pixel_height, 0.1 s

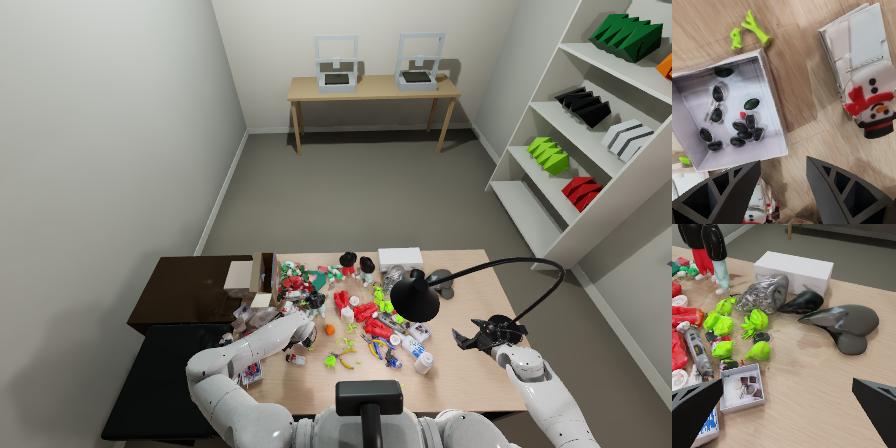R 468 1033 406, -30 59 75, 92 -1 39, 90. L -212 1203 429, -22 96 15, -53 1 -85, 42. Camera 1250, -1 74 68, 100 2 0

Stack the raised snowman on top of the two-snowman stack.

R464328217500500500499 L291336050500505500501
